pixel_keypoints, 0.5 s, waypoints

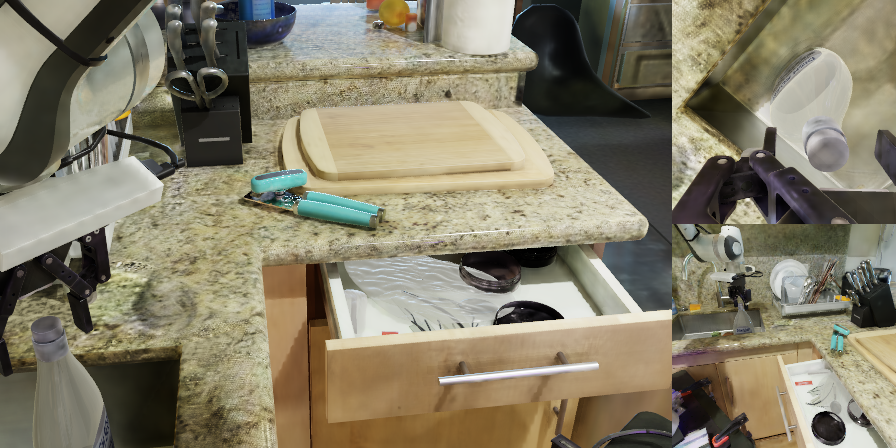R -258 108 638, 0 87 49, -65 37 -67, 70. Camera 502, 0 -87 -49

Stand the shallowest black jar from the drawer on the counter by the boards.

R167416461244576463153641465
